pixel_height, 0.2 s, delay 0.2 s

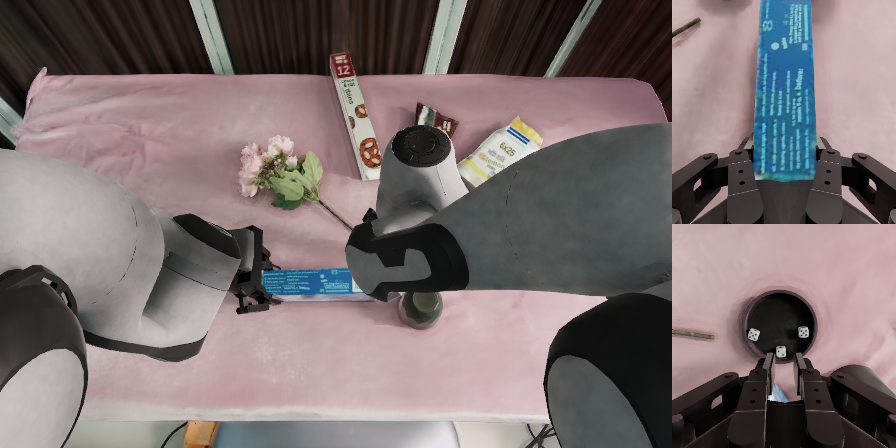R 92 807 314, 0 100 -1, 86 0 -50, 18. L -128 847 256, 50 86 2, 3 0 -100, 43. Camera 872, -2 91 41, 100 2 0

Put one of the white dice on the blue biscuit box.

R394248044500496501499 L275285025500500500501
